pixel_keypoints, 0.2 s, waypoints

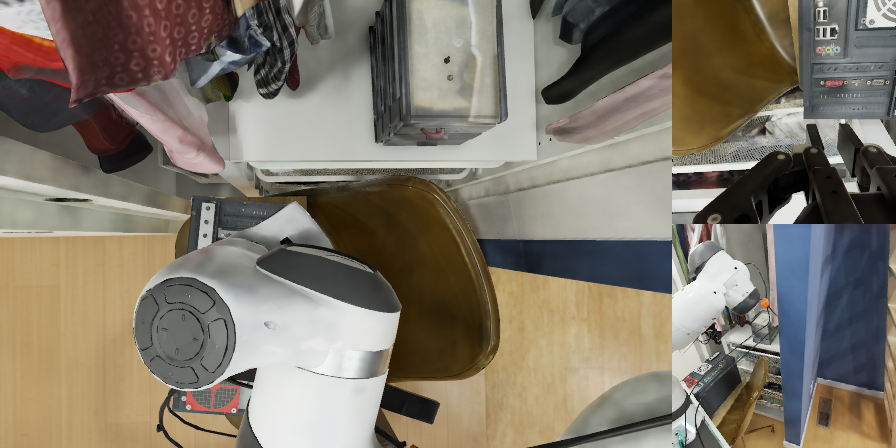R -79 40 646, 5 -8 100, -99 -13 3, 21. Camera 731, 8 -2 -100

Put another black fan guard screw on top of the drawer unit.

R399596537428570533401565529
